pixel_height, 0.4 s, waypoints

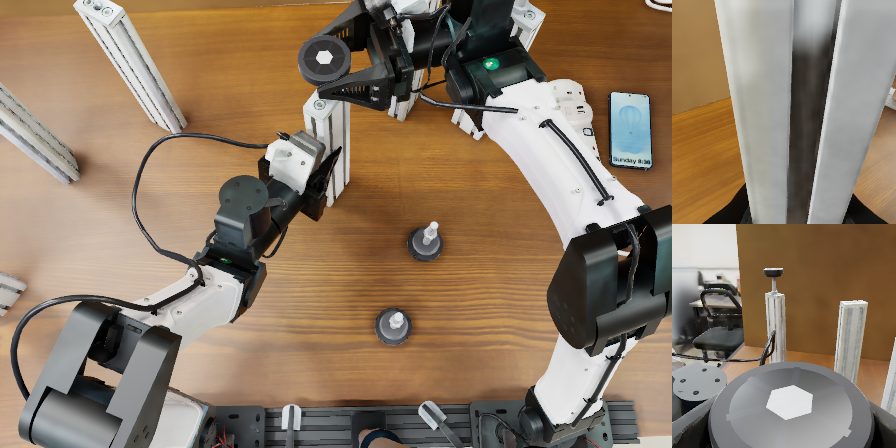R -26 541 358, -96 0 -27, -27 2 96, 57. L -25 734 353, 56 19 81, 82 0 -57, 30. Camera 911, -2 95 31, 100 2 0

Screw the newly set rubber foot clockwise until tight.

R321060365500528500487 L326148177500500500484
